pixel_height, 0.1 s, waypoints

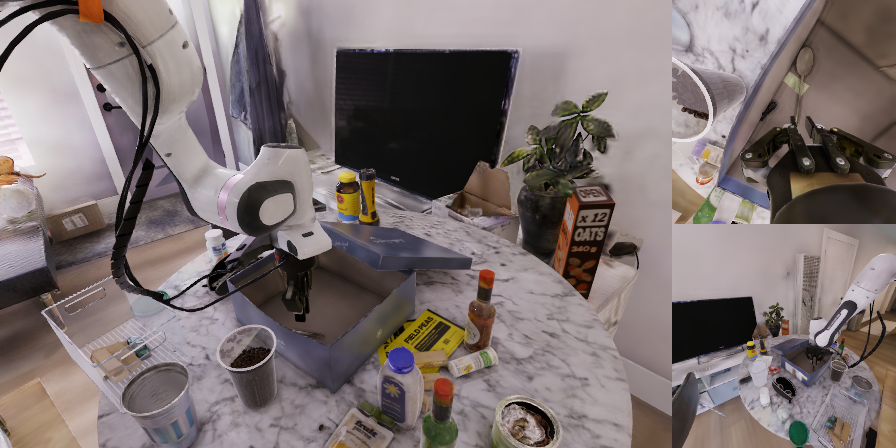R -105 511 580, -2 100 -6, 20 6 98, 23. Camera 578, -3 47 88, 100 7 0

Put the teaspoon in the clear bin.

R307323036496507500501
